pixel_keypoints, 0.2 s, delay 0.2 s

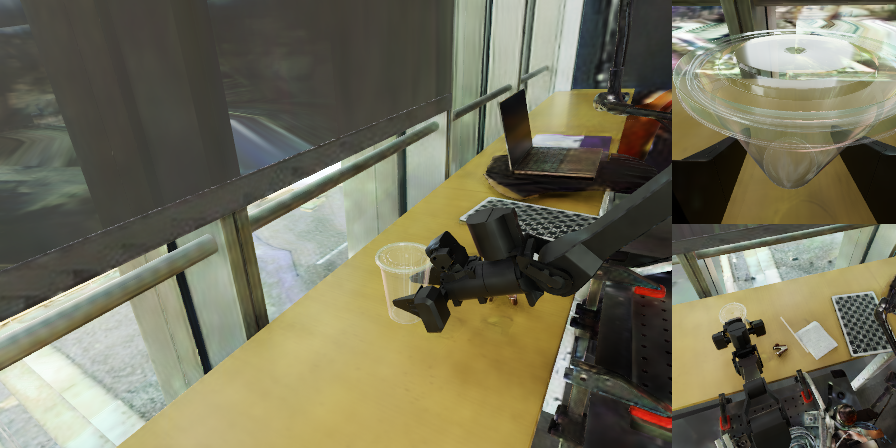R 126 116 706, -76 22 61, 50 -40 77, 74. Camera 473, -9 -91 -41

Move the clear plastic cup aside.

R625619409543667394559615406
